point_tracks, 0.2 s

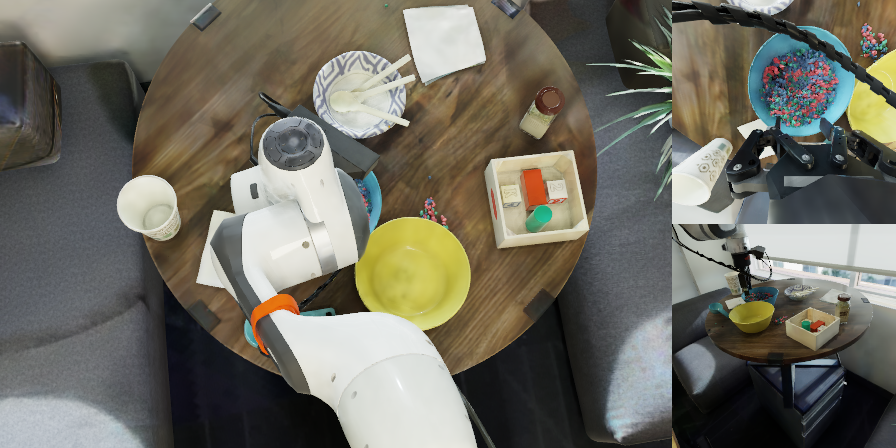R -47 1 1213, 0 26 97, 82 56 -15, 71. Camera 1255, 0 -25 -97
0: (302.3, 202.1, 1.097)
1: (281.2, 208.2, 1.220)
2: (329.8, 241.5, 1.206)

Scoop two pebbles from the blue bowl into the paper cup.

0: (303.4, 203.5, 1.109)
1: (282.6, 209.4, 1.231)
2: (330.2, 242.1, 1.218)
